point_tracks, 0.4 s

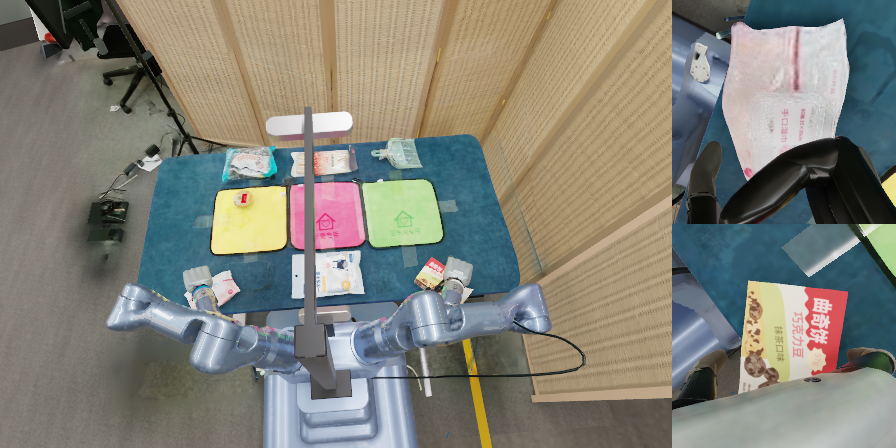R 363 184 1209, -22 36 91, 54 -73 42, 104, tips 4 67 145, 4 161 145, -14 84 91, -31 83 84, -45 82 69. L -433 220 1223, 17 41 89, -50 -74 44, 102, tips 12 64 141, 20 157 143, 32 81 98, 42 80 77, 56 83 63. Camera 1236, -2 -46 -89
0: (462.7, 269.8, 1.100)
1: (435.9, 293.5, 1.183)
2: (450.9, 264.2, 1.235)
3: (0.004, 0.067, 0.145)
4: (0.004, 0.161, 0.145)
5: (-0.014, 0.084, 0.091)
6: (-0.031, 0.083, 0.084)
7: (-0.045, 0.082, 0.069)
10: (190.3, 278.8, 1.115)
11: (203.2, 274.1, 1.250)
12: (215.5, 303.5, 1.196)
13: (0.012, 0.064, 0.141)
14: (0.020, 0.157, 0.143)
15: (0.032, 0.081, 0.098)
16: (0.042, 0.080, 0.077)
17: (0.056, 0.083, 0.063)

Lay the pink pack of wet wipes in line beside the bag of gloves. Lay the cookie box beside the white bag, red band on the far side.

0: (466.1, 270.5, 1.099)
1: (437.5, 291.8, 1.186)
2: (456.0, 264.6, 1.234)
10: (190.2, 278.8, 1.115)
11: (203.0, 274.1, 1.249)
12: (215.4, 303.5, 1.196)
